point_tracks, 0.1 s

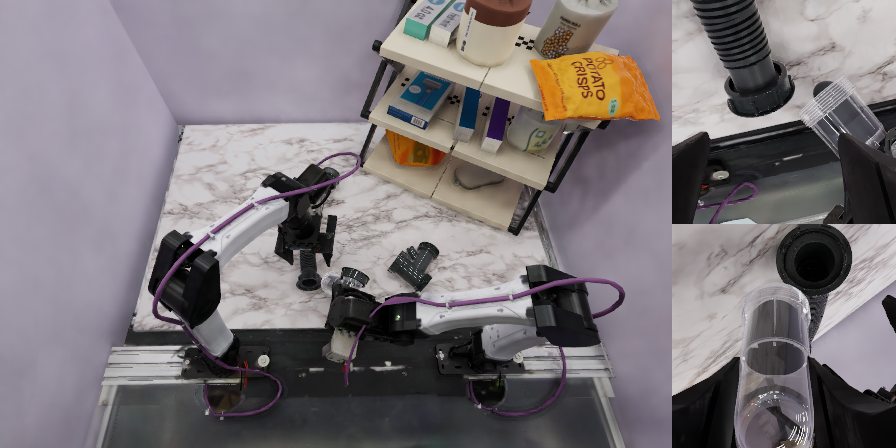R 16 160 872, -47 -1 88, -82 -38 -43, 46. L -63 84 897, 18 48 86, 98 1 -21, 85. Camera 940, 0 -50 -87
0: (370.8, 301.6, 0.766)
1: (354.0, 295.9, 0.886)
2: (331.4, 287.5, 0.857)
10: (296.9, 236.4, 0.794)
11: (331.3, 259.5, 0.886)
12: (289.6, 258.0, 0.908)

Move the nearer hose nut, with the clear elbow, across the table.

0: (372.1, 303.6, 0.746)
1: (349.1, 288.5, 0.858)
2: (341.8, 286.8, 0.850)
10: (299.7, 240.6, 0.799)
11: (328.5, 261.5, 0.901)
12: (285.6, 263.4, 0.906)
